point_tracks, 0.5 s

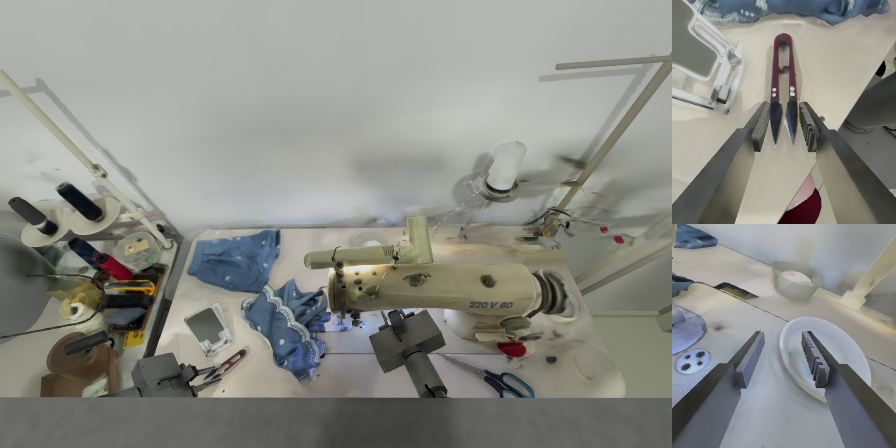R 134 210 808, -18 -42 89, 90 -43 -2, 33. L -289 355 749, 56 11 82, 62 61 -50, 25. Base. Camera 823, -4 -60 -80
0: (407.3, 343.0, 0.701)
1: (379.7, 311.7, 0.808)
2: (398.5, 302.9, 0.808)
10: (160.8, 392.4, 0.651)
11: (216.7, 384.0, 0.738)
12: (208.5, 367.8, 0.760)
base: (0.000, 0.000, 0.000)

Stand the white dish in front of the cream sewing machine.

0: (407.3, 342.9, 0.701)
1: (379.7, 311.7, 0.808)
2: (398.5, 302.9, 0.808)
10: (161.2, 391.2, 0.653)
11: (217.9, 384.3, 0.738)
12: (207.4, 364.3, 0.766)
base: (0.000, 0.000, -0.001)
